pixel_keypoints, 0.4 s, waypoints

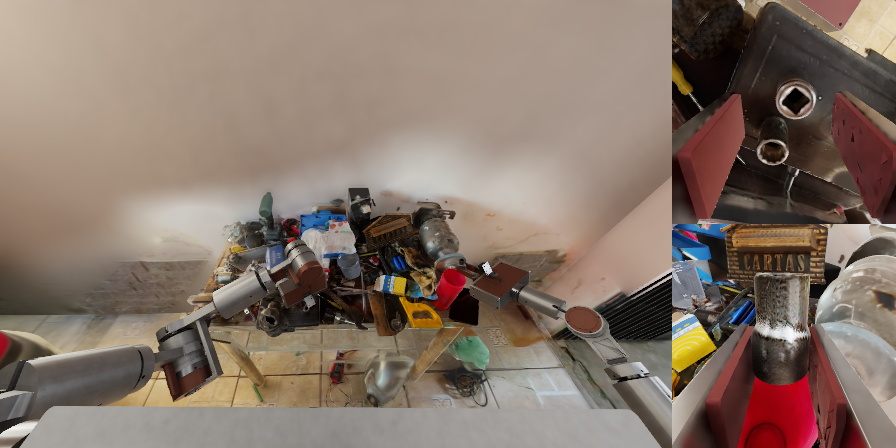R 435 151 782, -46 -24 85, 84 -43 33, 22. L -105 289 830, 1 73 68, -86 36 -37, 41. Base. Camera 881, -1 -73 -68

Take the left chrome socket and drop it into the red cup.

R662593510622571511627565505 L468593506463627503480613508 B500500500
